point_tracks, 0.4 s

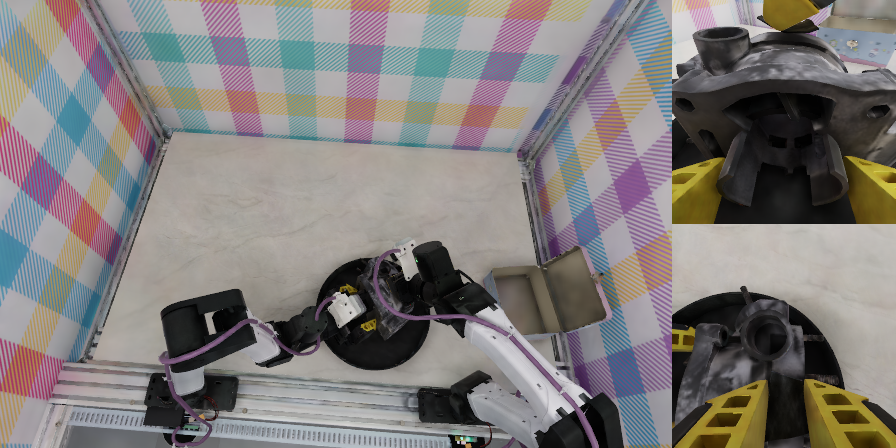R 144 121 919, -34 -7 94, 86 -42 28, 22. L 62 197 957, 81 -26 53, 51 77 -39, 75. Camera 1000, 1 -48 -88
0: (428.3, 288.8, 0.807)
1: (391.5, 281.5, 0.913)
2: (406.6, 273.1, 0.925)
10: (320.3, 327.4, 0.893)
11: (373.0, 324.6, 0.938)
12: (351.8, 290.5, 0.975)

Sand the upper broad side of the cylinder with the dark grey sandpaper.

0: (418.6, 297.2, 0.803)
1: (382.6, 288.0, 0.909)
2: (396.4, 281.8, 0.921)
10: (320.2, 327.5, 0.893)
11: (372.4, 323.7, 0.939)
12: (352.2, 291.4, 0.974)
